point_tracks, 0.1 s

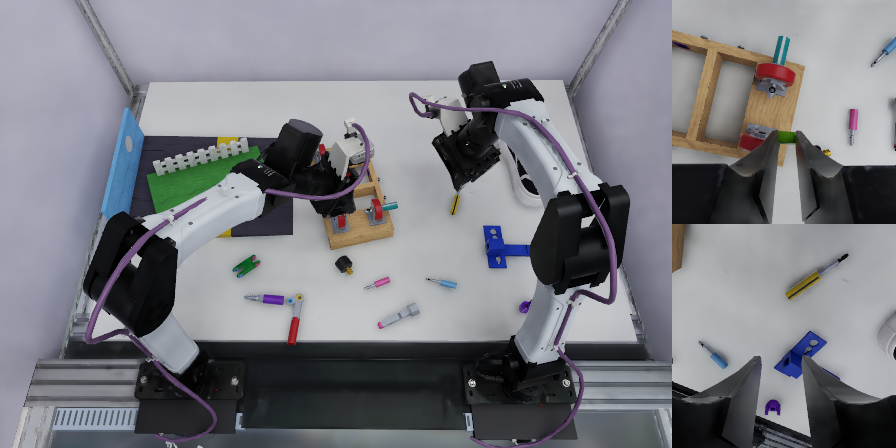R 251 -89 962, -14 29 95, 81 -51 28, 35. L 27 -41 946, 76 5 65, 44 69 -57, 15. Camera 955, -2 -48 -88
0: (490.5, 153.0, 0.848)
1: (453.1, 185.6, 0.954)
2: (473.8, 172.1, 0.970)
10: (299.6, 197.3, 0.868)
11: (353.8, 208.9, 0.936)
12: (345.7, 196.9, 0.956)

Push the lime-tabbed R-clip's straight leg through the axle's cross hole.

0: (490.4, 153.1, 0.848)
1: (452.9, 185.8, 0.954)
2: (473.9, 172.1, 0.969)
10: (308.3, 194.2, 0.906)
11: (365.3, 199.1, 0.957)
12: (362.3, 191.1, 0.967)
